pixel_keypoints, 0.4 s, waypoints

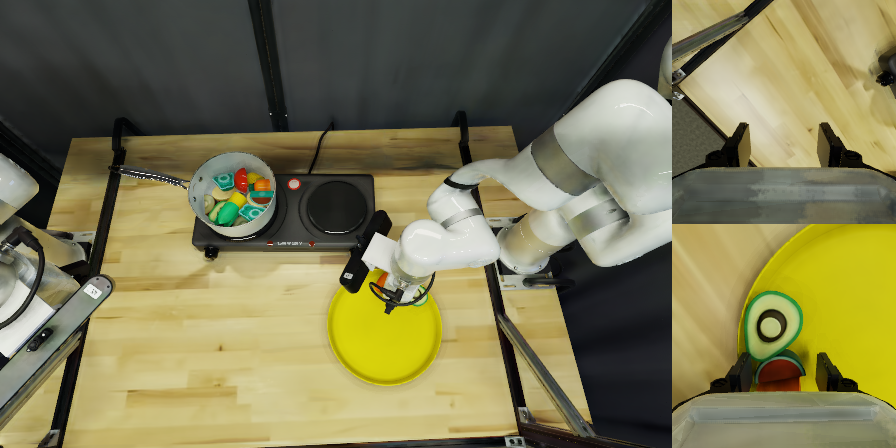R 137 144 867, -1 41 91, -47 80 -36, 61. L -399 139 592, -1 40 92, 57 -75 33, 59. Camera 886, 1 -40 -91

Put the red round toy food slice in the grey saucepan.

R570574507563589495558605517 L180610500260603501217671499
